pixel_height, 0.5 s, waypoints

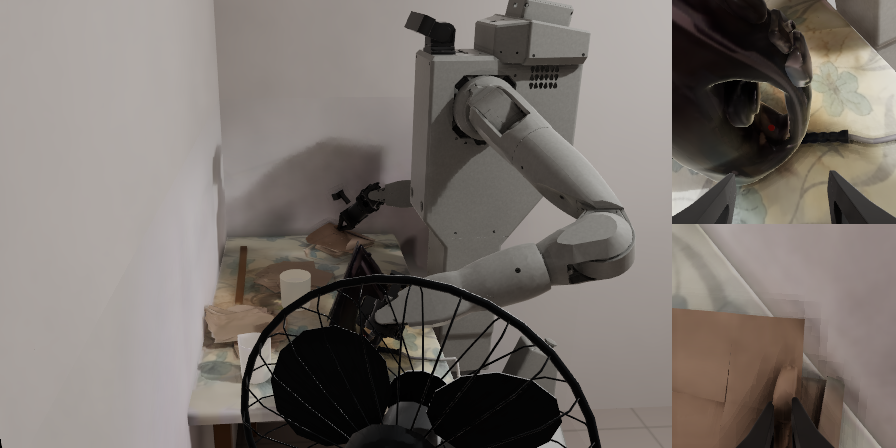R 18 846 2286, -54 71 46, 56 -10 82, 9. L 103 733 1388, 3 46 89, 93 32 -20, 49. Camera 893, 0 34 94, 100 0 0

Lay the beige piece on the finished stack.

R341227047499499501521 L381317162500500500501
